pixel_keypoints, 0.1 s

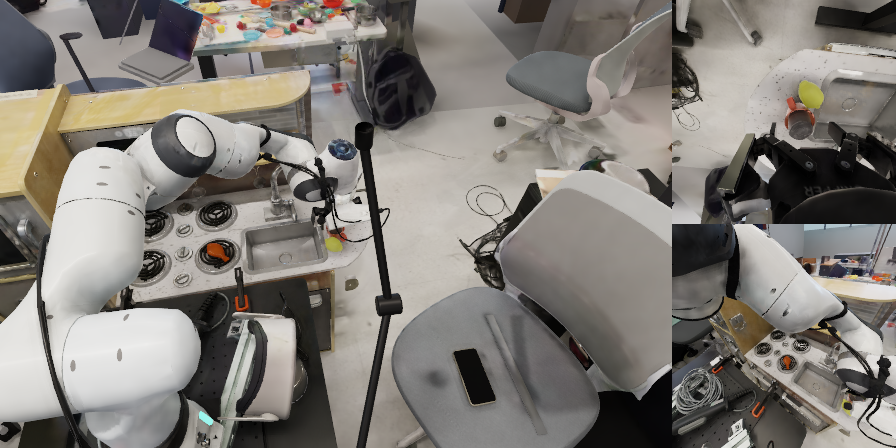R 0 2 1269, -4 52 85, -95 24 -20, 87. Camera 1013, 0 -66 -75

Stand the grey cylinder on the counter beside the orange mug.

R503466504511496501490503508
